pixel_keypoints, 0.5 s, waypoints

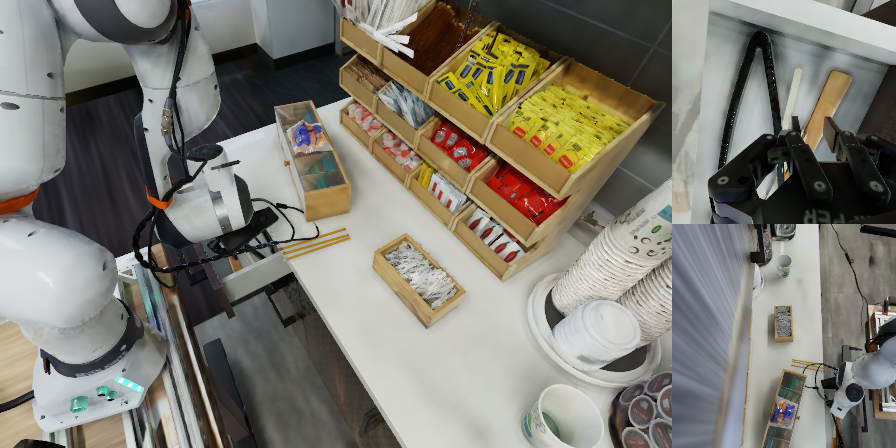R -258 74 991, 0 62 78, -70 56 -45, 31. Camera 708, 0 -63 -78

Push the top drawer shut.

R352442392380488398364503403
